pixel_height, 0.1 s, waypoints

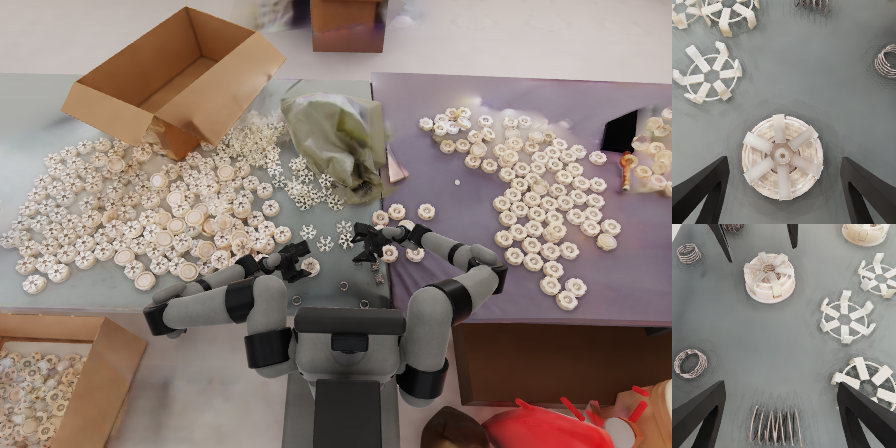R 65 1157 603, -78 62 -10, -8 6 100, 71. L -103 1185 564, 67 70 25, 32 4 -95, 71. Camera 1233, 0 85 52, 100 0 0

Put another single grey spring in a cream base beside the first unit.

R372248076501517485501 L304268062499514517490
